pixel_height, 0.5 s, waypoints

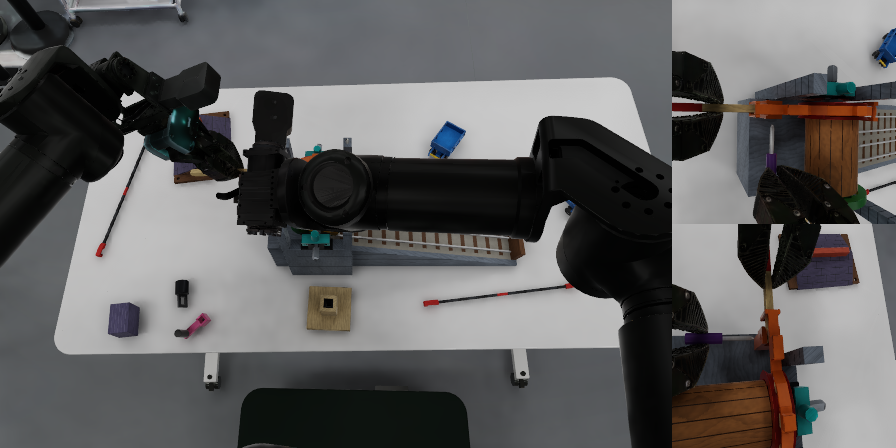R -130 684 321, -14 93 35, 99 16 -3, 11. L -195 685 393, 47 88 -1, -1 -1 -100, 8. Camera 860, -3 92 39, 100 4 0

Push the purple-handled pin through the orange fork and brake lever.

R272201176500500500489 L236170175500500500492
